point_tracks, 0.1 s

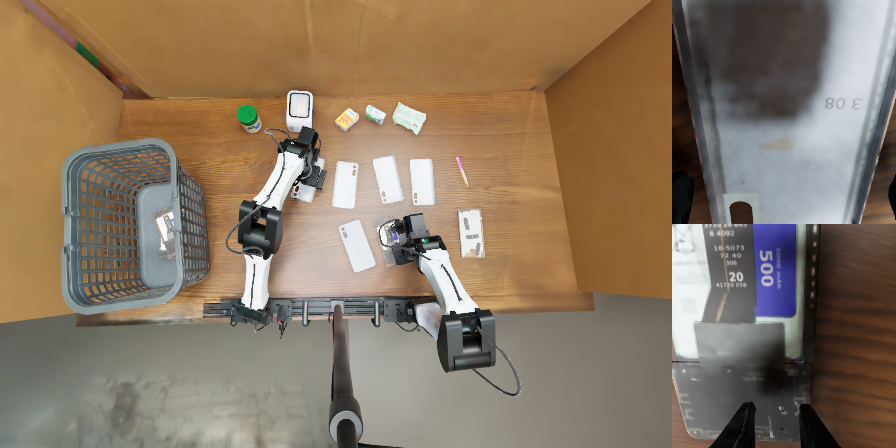R 222 94 982, -4 14 99, 96 -26 8, 22. L -105 -154 1031, 0 16 99, 95 30 -5, 95. Camera 1019, 0 -15 -99
0: (412.9, 250.3, 0.863)
1: (396.2, 253.6, 0.980)
2: (407.9, 250.3, 0.984)
10: (302.2, 168.5, 0.912)
11: (321.6, 185.1, 1.028)
12: (290.8, 175.7, 1.034)

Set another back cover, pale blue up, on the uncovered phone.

0: (414.2, 250.0, 0.852)
1: (397.1, 250.9, 0.970)
2: (409.0, 247.5, 0.972)
10: (302.6, 168.6, 0.919)
11: (321.8, 185.4, 1.034)
12: (291.1, 176.0, 1.040)
